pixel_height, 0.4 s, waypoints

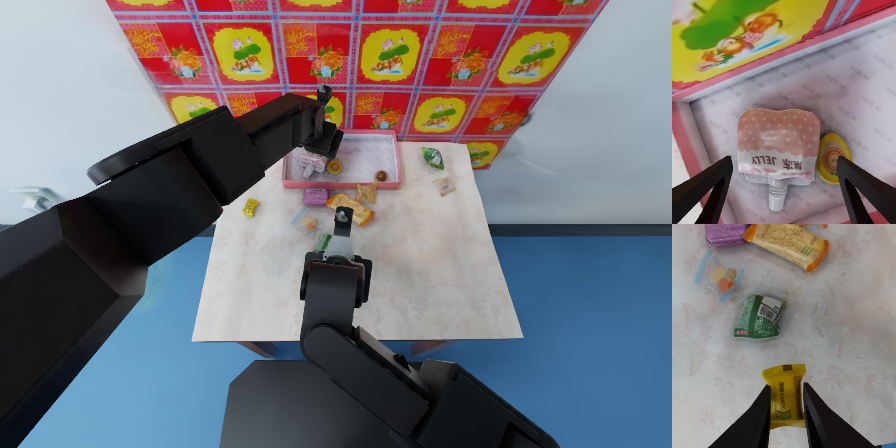R 15 509 196, 8 87 48, 99 -1 -14, 24. L -36 541 520, 13 92 36, 93 1 -36, 81. Base. Camera 600, 1 87 49, 100 -2 0

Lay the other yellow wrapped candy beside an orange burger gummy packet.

R387244091499501497476 L316162089498488500501 B500500500
